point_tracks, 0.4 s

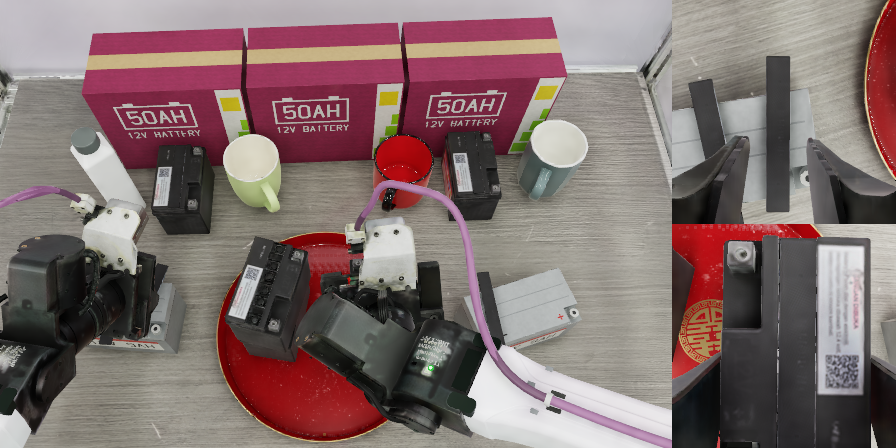R 56 100 731, 0 -40 92, 99 -12 -5, 72. L -249 85 767, 18 -32 93, 97 23 -11, 35. Camera 858, -1 -45 -89
0: (391.1, 369.4, 0.621)
1: (344.4, 312.1, 0.733)
2: (420.5, 303.1, 0.729)
10: (84.6, 338.4, 0.656)
11: (158.6, 296.7, 0.765)
12: (118.1, 286.3, 0.770)

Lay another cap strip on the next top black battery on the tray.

0: (390.1, 360.3, 0.599)
1: (347.5, 292.4, 0.704)
2: (411.7, 287.9, 0.703)
10: (84.6, 338.4, 0.656)
11: (158.7, 296.7, 0.765)
12: (118.0, 286.2, 0.770)
